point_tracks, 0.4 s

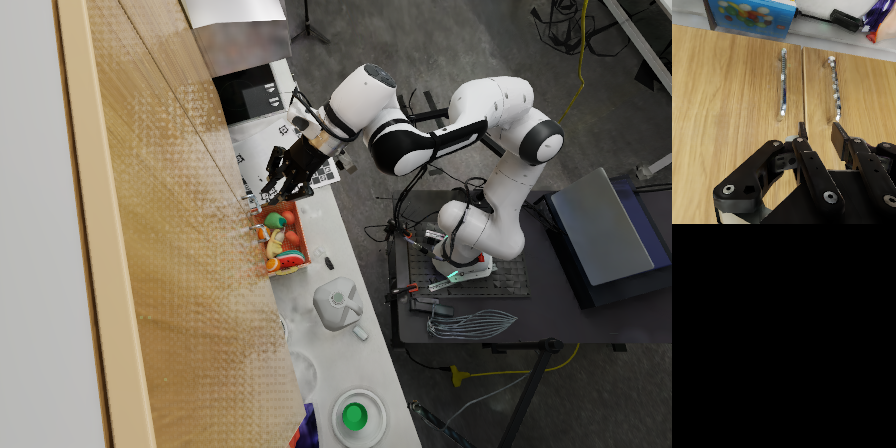R -143 -63 880, -66 61 44, 53 79 -30, 31. Camera 1474, 0 -33 -94
0: (304.9, 158.2, 0.826)
1: (265.3, 186.4, 0.887)
2: (276.5, 204.3, 0.872)

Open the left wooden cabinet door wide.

0: (308.0, 185.1, 0.846)
1: (270.5, 210.6, 0.911)
2: (281.5, 228.6, 0.896)
